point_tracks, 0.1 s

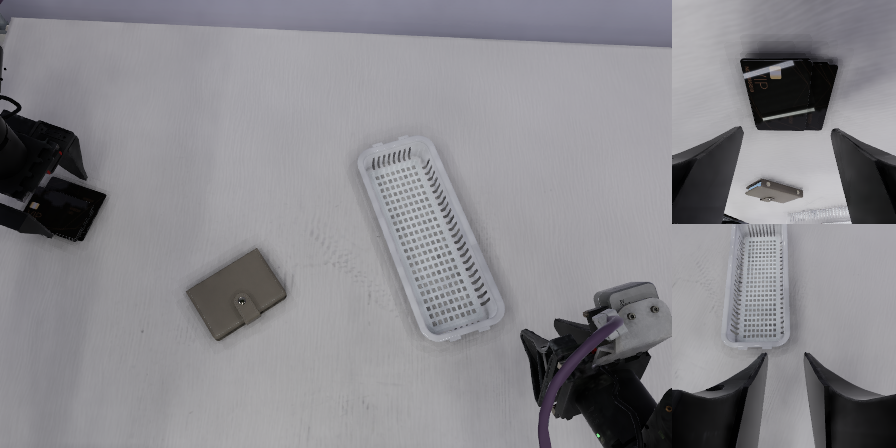R 217 112 617, -27 -66 70, 96 -26 12, 36. L -362 -30 779, -7 39 92, 33 -86 39, 85. Camera 752, 0 -38 -92
0: (616.5, 438.6, 0.533)
1: (521.8, 340.3, 0.614)
2: (571.3, 324.7, 0.620)
10: (18.5, 155.5, 0.669)
11: (77.0, 167.5, 0.799)
12: (35.8, 235.9, 0.759)

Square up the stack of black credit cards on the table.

0: (616.3, 438.8, 0.533)
1: (521.4, 340.3, 0.614)
2: (571.5, 324.7, 0.620)
10: (14.7, 159.3, 0.682)
11: (72.9, 167.7, 0.813)
12: (32.3, 235.9, 0.774)
